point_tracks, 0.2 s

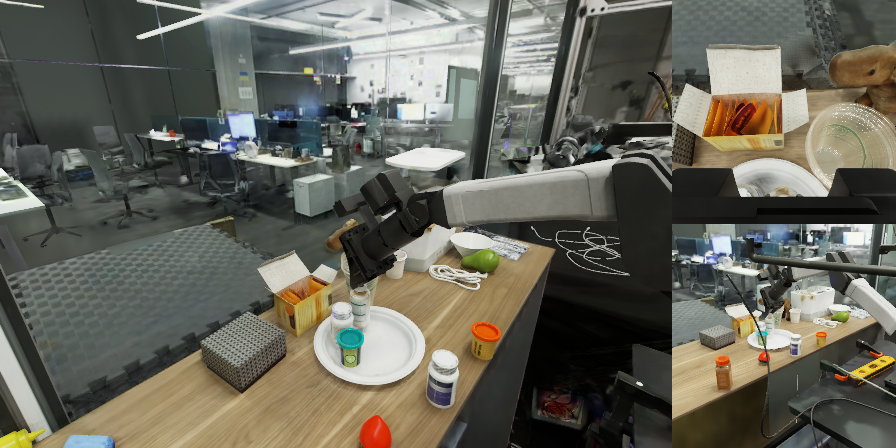R 47 120 664, -51 45 74, 71 -27 65, 23. Camera 472, -2 -93 -36
0: (397.0, 261.4, 0.575)
1: (351.9, 287.0, 0.650)
2: (365.7, 278.8, 0.678)

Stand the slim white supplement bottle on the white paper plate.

0: (395.4, 268.8, 0.584)
1: (355.0, 290.6, 0.667)
2: (361.5, 286.7, 0.679)
